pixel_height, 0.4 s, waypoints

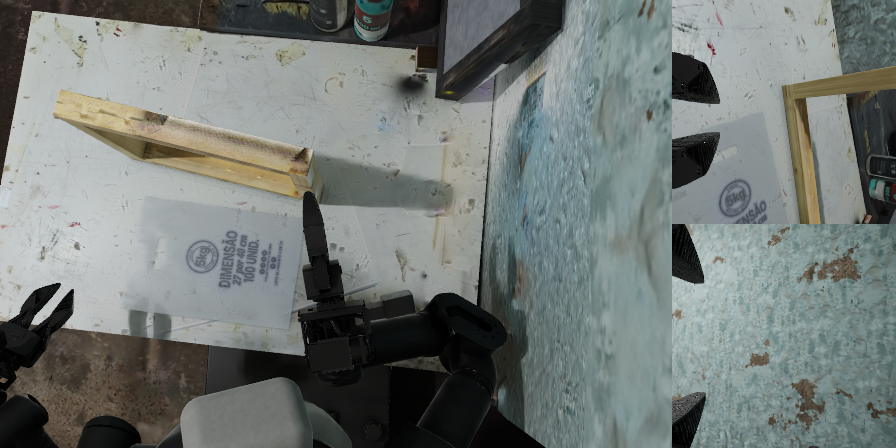R -44 867 155, -17 -15 97, -2 99 15, 92. L -564 1224 4, 32 59 74, 92 1 -40, 25. Camera 1448, 0 99 12, 100 0 0

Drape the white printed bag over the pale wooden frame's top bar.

R314188588500502500499 L065290223500500500499
